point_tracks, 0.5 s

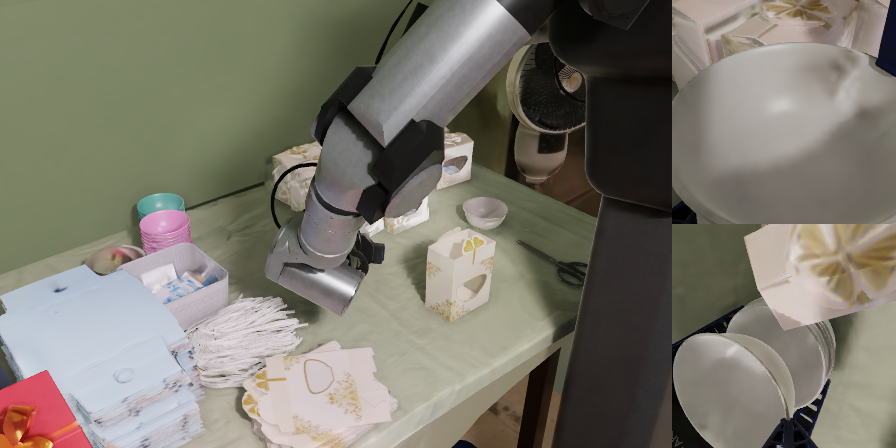R 58 -38 1235, -45 85 26, 79 25 57, 2. L 15 28 1256, 17 -18 97, 98 9 -16, 81. Camera 707, 0 -86 -51
0: (406.0, 137.2, 1.203)
1: (366.2, 199.5, 1.228)
2: (376.3, 203.0, 1.241)
10: (332.4, 256.8, 1.139)
11: (374.9, 243.7, 1.248)
12: (315.7, 238.0, 1.264)

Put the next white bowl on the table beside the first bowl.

0: (413.5, 135.1, 1.202)
1: (373.4, 197.4, 1.227)
2: (382.6, 200.7, 1.239)
10: (332.6, 256.7, 1.139)
11: (372.8, 243.4, 1.248)
12: (318.0, 238.2, 1.263)
